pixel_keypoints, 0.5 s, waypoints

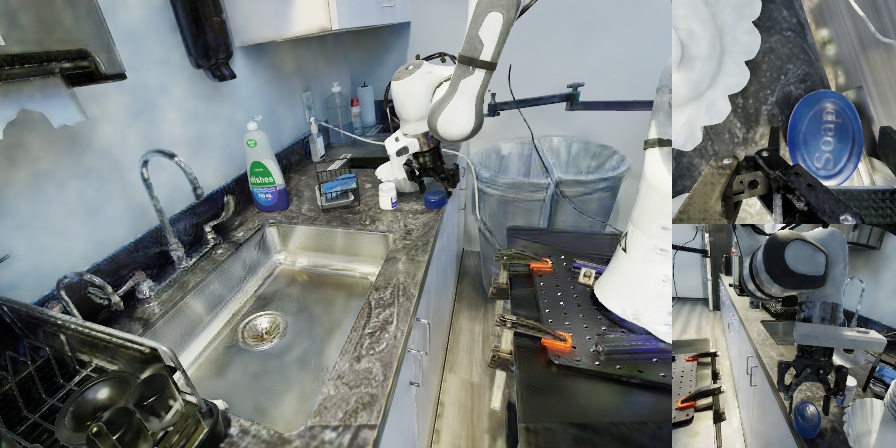R 268 -83 904, 36 67 65, 74 22 -63, 72. Camera 431, -14 -87 -48

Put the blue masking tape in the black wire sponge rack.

R590411510585458507613466512
